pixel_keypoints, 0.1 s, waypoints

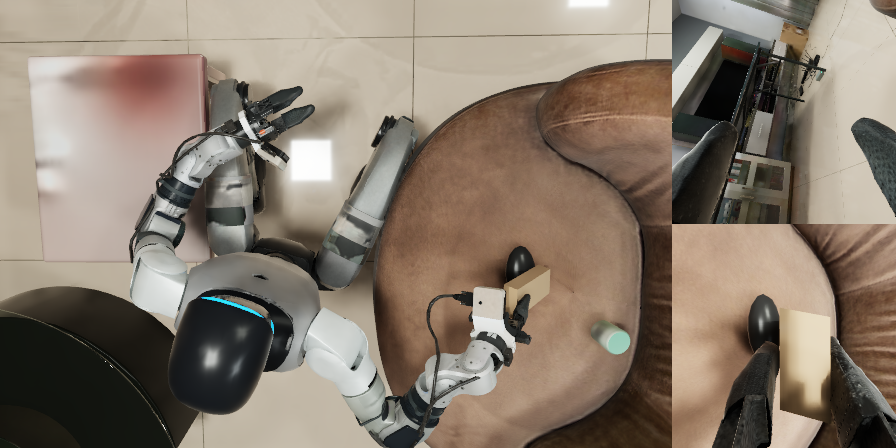R 302 129 956, 51 -54 67, 81 6 -58, 23. L -59 -212 973, 89 -46 -8, 16 15 98, 74. Camera 1546, -4 13 -99

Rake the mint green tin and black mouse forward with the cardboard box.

R651690502669616496681619510 L406367500472332503460301498
